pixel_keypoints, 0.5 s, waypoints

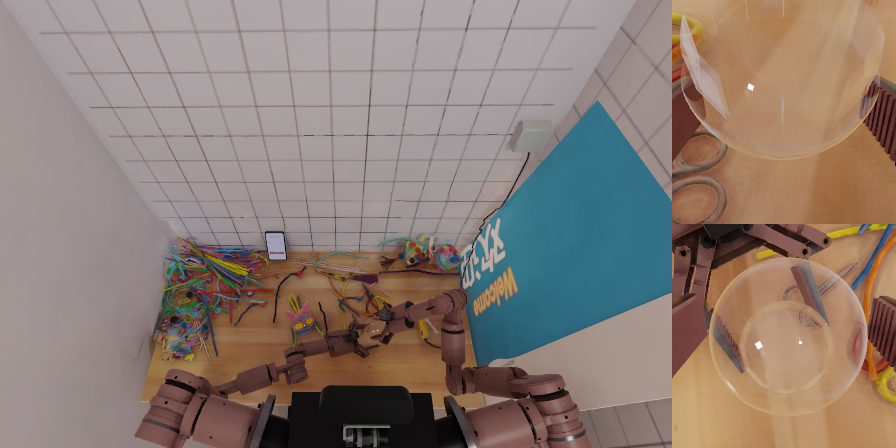R 135 359 1261, -50 41 76, 17 -82 55, 76. L 138 415 1339, 85 0 53, 34 76 -55, 73. Camera 1364, -2 -57 -82

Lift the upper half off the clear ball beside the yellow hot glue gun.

R569649490543671500551638493 L510674500543686498531647502
